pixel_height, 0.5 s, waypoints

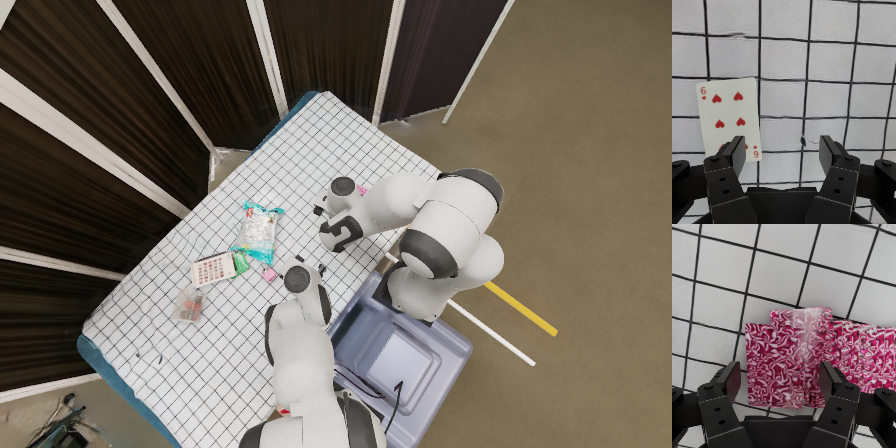R 7 1145 332, -3 100 -6, 46 7 88, 62. L -80 1130 118, 6 99 8, 63 -10 77, 58. Camera 1190, 0 96 28, 100 0 0

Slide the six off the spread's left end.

R338223049483500509488 L326263059515507486481
